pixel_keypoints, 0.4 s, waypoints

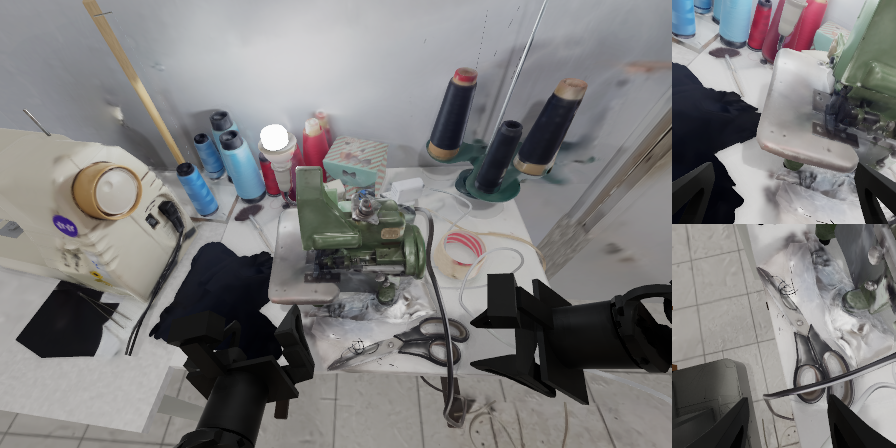R 179 147 373, -53 37 76, 28 -77 57, 47. L -94 130 401, 6 -50 86, 93 -28 -23, 89. Camera 565, -6 -61 -79

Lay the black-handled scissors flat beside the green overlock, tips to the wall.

R630624728579709669568643653 L397789501466633499394659501
